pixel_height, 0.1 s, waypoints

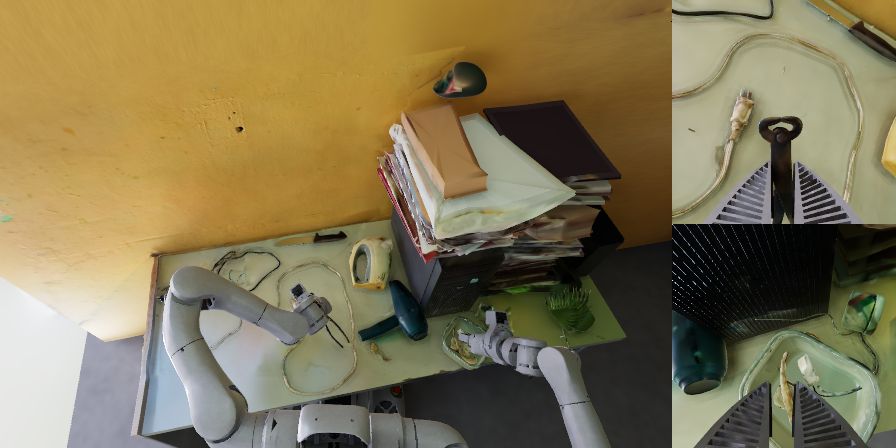R 417 1264 439, -15 88 44, 98 19 -5, 22. L -70 1295 550, 0 90 44, 79 -27 55, 20. Camera 1374, 0 82 57, 100 0 0

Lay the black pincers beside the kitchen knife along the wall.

R437342123514463493515 L304267103520459484480
